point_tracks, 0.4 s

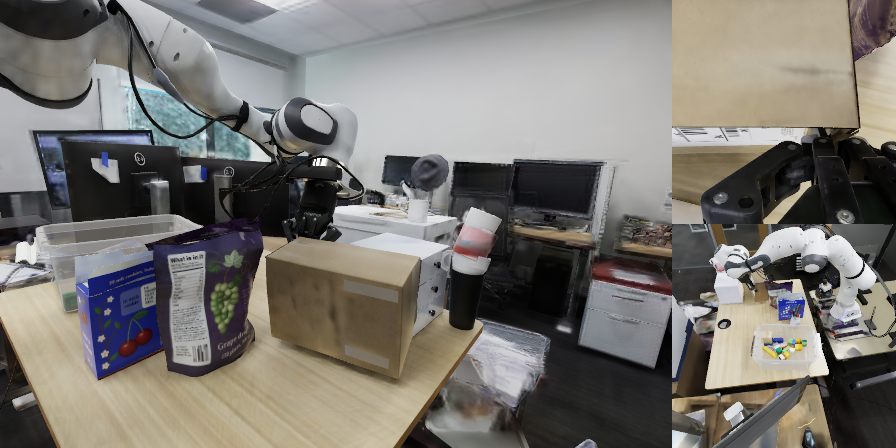R -69 79 641, -24 94 -23, -90 -13 42, 7. Camera 351, 4 -98 -21
0: (316.9, 207.6, 0.669)
1: (307.1, 265.5, 0.636)
2: (295.4, 263.0, 0.647)

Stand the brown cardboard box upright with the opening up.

0: (327.4, 199.1, 0.709)
1: (314.3, 253.1, 0.696)
2: (308.1, 250.9, 0.709)
